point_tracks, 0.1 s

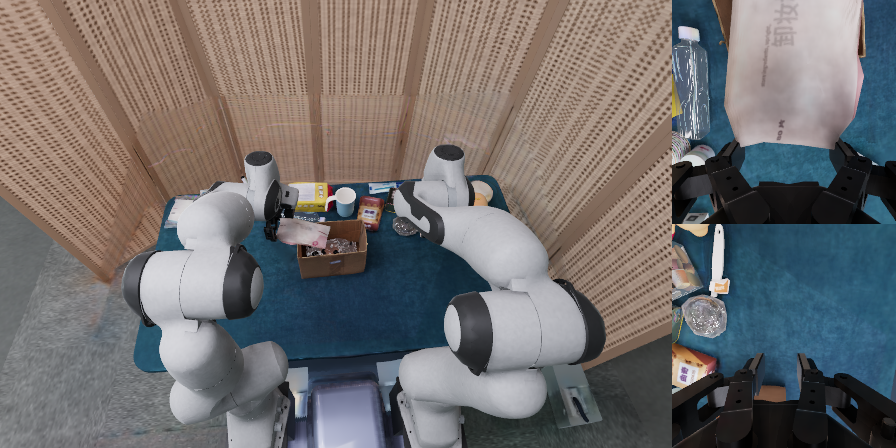R 269 13 1144, 1 56 83, 9 83 -56, 30. L -197 14 1227, 0 56 83, -10 82 -56, 75. Camera 1224, -1 -56 -83
0: (431.4, 204.9, 1.044)
1: (421.8, 221.6, 1.158)
2: (425.5, 235.2, 1.130)
10: (270.8, 206.5, 1.128)
11: (273.4, 240.5, 1.201)
12: (278.9, 216.7, 1.254)

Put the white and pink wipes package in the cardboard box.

0: (431.3, 204.9, 1.045)
1: (421.8, 221.6, 1.158)
2: (425.4, 235.1, 1.130)
10: (281.3, 207.2, 1.123)
11: (284.8, 236.1, 1.207)
12: (286.9, 222.2, 1.238)
